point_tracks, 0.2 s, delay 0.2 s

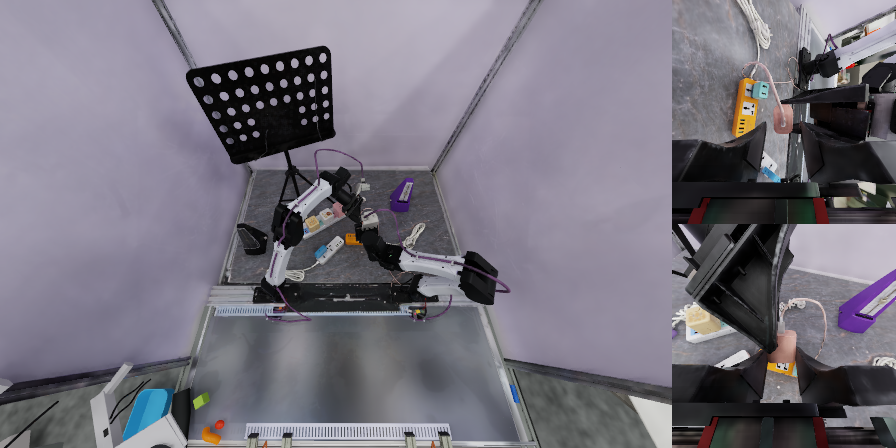R 116 8 874, -18 -70 69, 98 -21 4, 42. L 101 -18 871, 78 58 24, 9 27 -96, 51. Camera 941, -1 -48 -88
0: (370.4, 247.1, 0.791)
1: (355.4, 227.4, 0.873)
2: (369.1, 224.3, 0.875)
10: (337.6, 203.5, 0.842)
11: (360.6, 222.0, 0.837)
12: (357.3, 217.9, 0.905)

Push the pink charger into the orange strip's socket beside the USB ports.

0: (370.5, 247.1, 0.791)
1: (356.9, 227.1, 0.873)
2: (367.7, 224.7, 0.875)
10: (339.6, 205.8, 0.847)
11: (362.4, 224.2, 0.844)
12: (359.0, 219.8, 0.910)
